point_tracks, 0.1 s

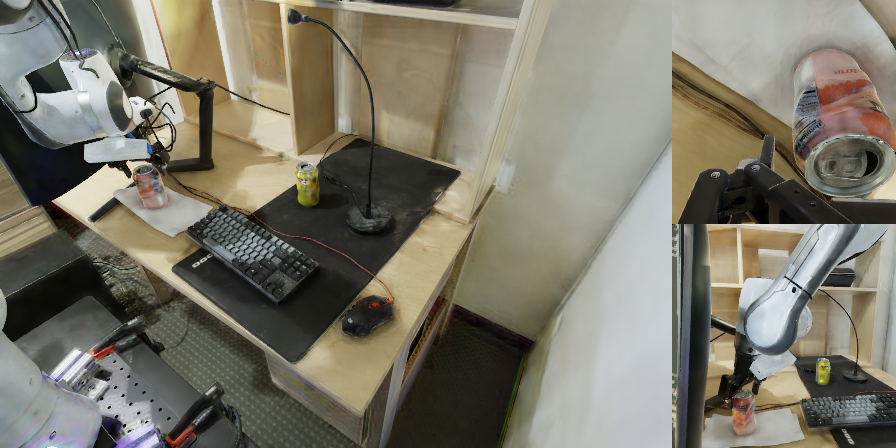R -521 -134 979, -2 59 81, -99 9 -9, 89. Camera 627, -1 -76 -65
0: (128.4, 141.8, 0.883)
1: (168.2, 174.1, 0.984)
2: (127.4, 177.1, 0.974)

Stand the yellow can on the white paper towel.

0: (124.0, 135.5, 0.865)
1: (165.0, 169.0, 0.967)
2: (123.3, 172.1, 0.956)
